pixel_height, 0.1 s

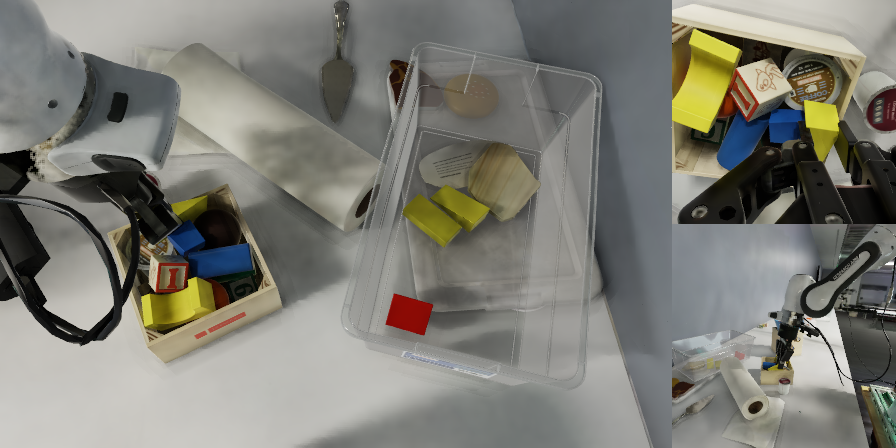R -172 488 264, 12 98 12, -63 -2 78, 23. Camera 570, 0 89 46, 100 0 0

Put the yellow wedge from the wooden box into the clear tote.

R142198122500501500477
